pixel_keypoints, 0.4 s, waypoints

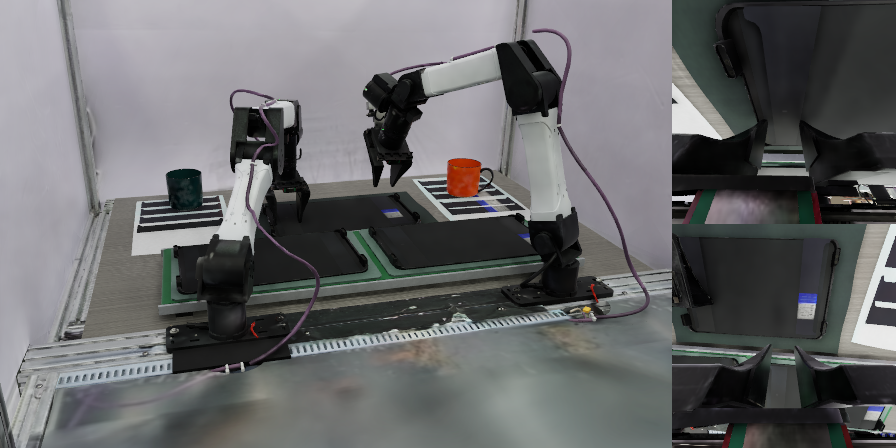R 110 -103 1430, -20 58 79, 96 -5 29, 37. L -116 -18 1487, -3 89 45, 97 -8 22, 49. Camera 565, 0 -93 -38

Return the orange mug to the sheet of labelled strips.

R550388466522439471549438472 L451418499464486498439489500
